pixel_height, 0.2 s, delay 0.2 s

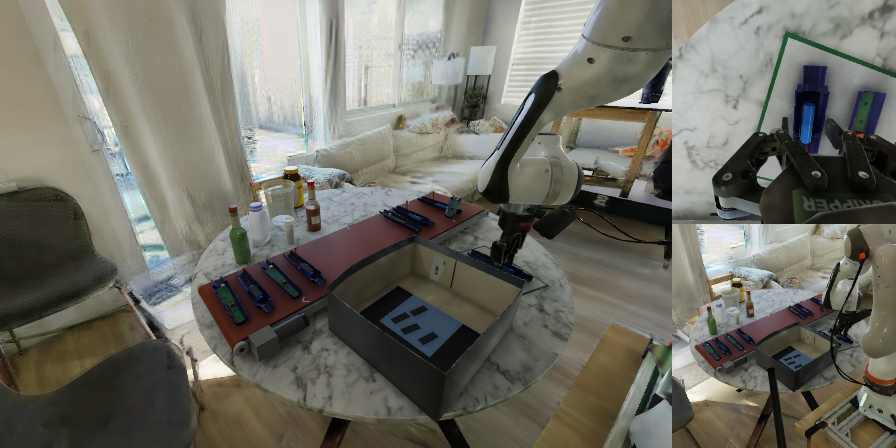R 434 488 671, 0 100 0, -79 0 -61, 52. Camera 510, -1 46 89, 100 3 0

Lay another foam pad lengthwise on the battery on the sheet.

R499243106500473500501
